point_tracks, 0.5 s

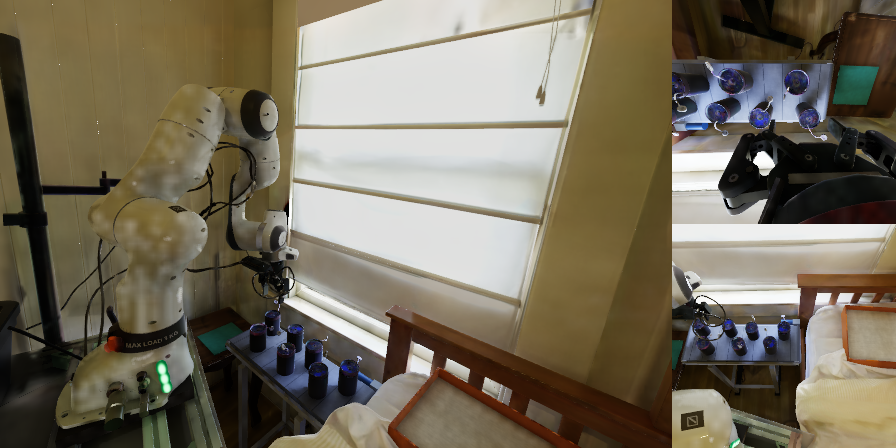R -240 286 1041, -7 97 23, -78 -20 59, 88. Camera 556, 7 -97 -22
0: (273.7, 269.7, 1.013)
1: (282.5, 304.3, 1.009)
2: (264.1, 294.1, 1.073)

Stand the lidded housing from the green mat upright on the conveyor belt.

0: (273.1, 269.0, 1.004)
1: (281.6, 304.1, 0.998)
2: (263.6, 293.7, 1.064)
